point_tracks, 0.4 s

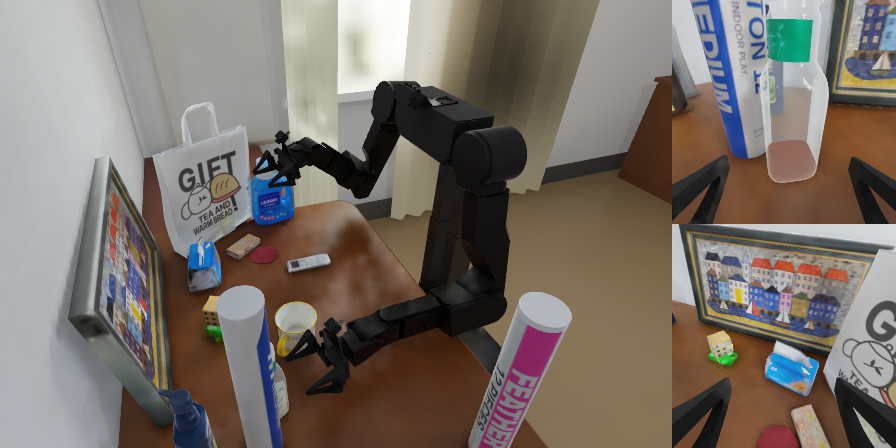R -206 -133 1166, -76 54 -37, -64 -50 59, 81. L -74 316 860, -85 37 -37, -52 -48 71, 93. Base. Camera 826, 0 -83 -56
0: (297.2, 157.3, 1.210)
1: (273.8, 185.3, 1.137)
2: (254.9, 170.2, 1.196)
10: (348.4, 345.8, 0.905)
11: (289.2, 354.4, 0.900)
12: (313.6, 393.8, 0.821)
base: (0.000, 0.000, 0.000)

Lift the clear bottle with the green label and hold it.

0: (297.2, 157.2, 1.211)
1: (273.9, 185.3, 1.137)
2: (254.8, 170.0, 1.197)
10: (341.2, 348.0, 0.905)
11: (283.0, 360.0, 0.893)
12: (306.7, 396.1, 0.822)
base: (0.000, 0.000, 0.001)
